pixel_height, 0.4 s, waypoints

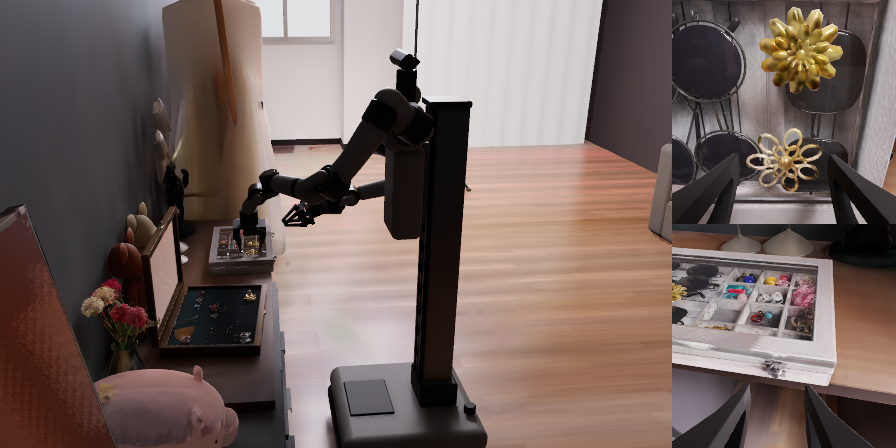R -177 789 2184, -91 34 -25, -27 0 96, 35. L -275 796 1952, -1 100 9, 99 0 12, 57. Base. Camera 853, 0 34 94, 100 0 0

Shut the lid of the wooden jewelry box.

R286222064500500500501 L247233111501502504502 B500500500
